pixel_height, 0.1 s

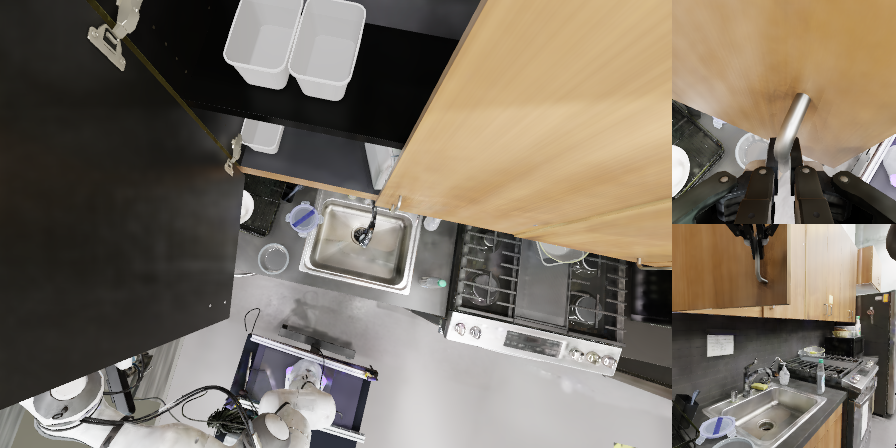R -366 769 -73, 64 72 26, 36 2 -93, 11. Camera 1379, 0 98 18, 100 0 0

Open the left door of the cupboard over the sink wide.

R188300613495504507489
